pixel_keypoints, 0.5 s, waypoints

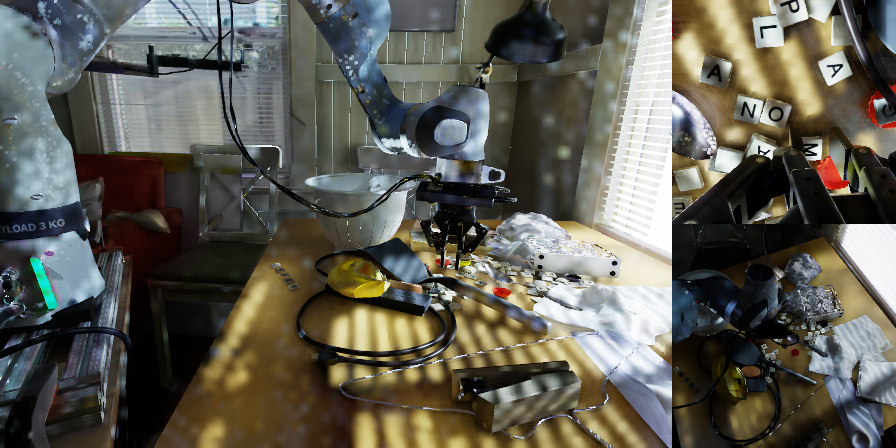R 238 81 837, -1 96 27, -91 -12 40, 26. Camera 315, 1 -96 -27

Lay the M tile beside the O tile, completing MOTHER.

R619476502627562500601557503
